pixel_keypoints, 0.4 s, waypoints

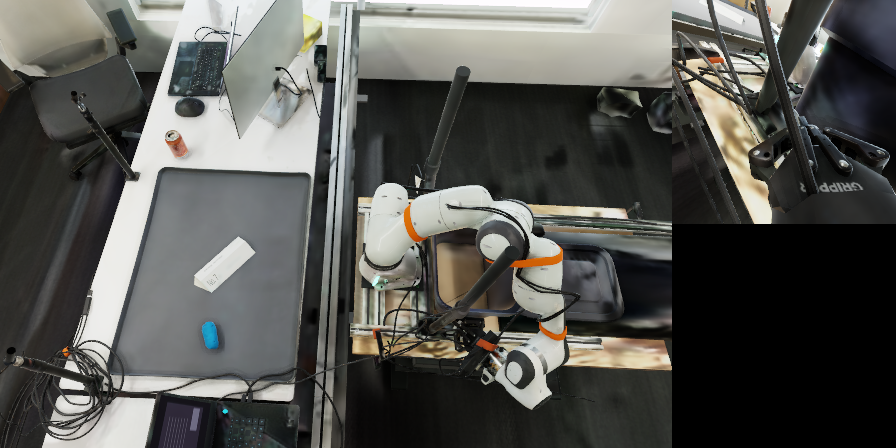R 388 322 1420, -51 -48 71, 64 -77 -6, 0. Camera 1463, 0 -46 -89

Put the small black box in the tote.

R652683505624648506626645507
